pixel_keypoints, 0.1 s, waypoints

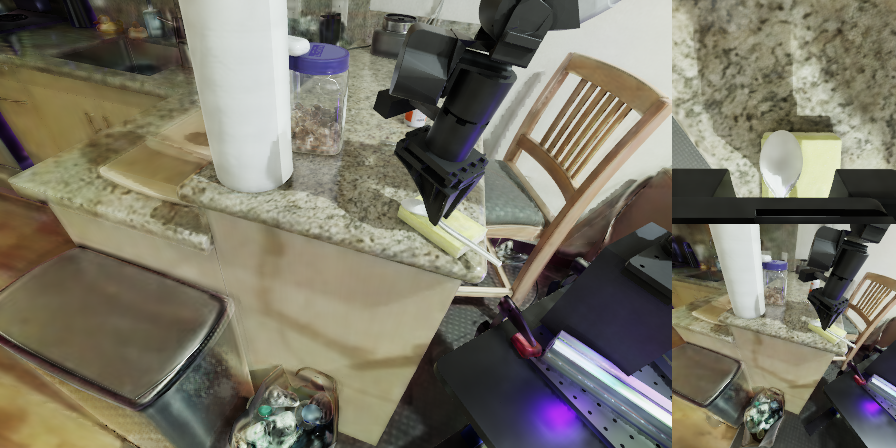R 152 -13 465, -18 61 77, 77 -39 50, 23. Camera 328, 6 -74 -67

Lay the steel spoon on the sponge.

R676325413599444420618432431
